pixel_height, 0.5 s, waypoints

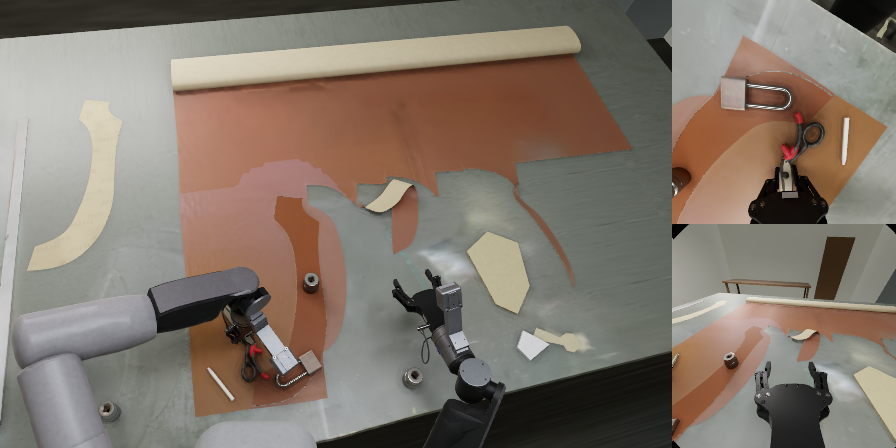R 282 1041 490, -32 26 91, 94 -2 34, 70. L -84 1175 398, -4 100 4, -76 0 -65, 23. Camera 1191, 9 85 51, 99 -10 0

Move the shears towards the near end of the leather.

L246331040500500500477
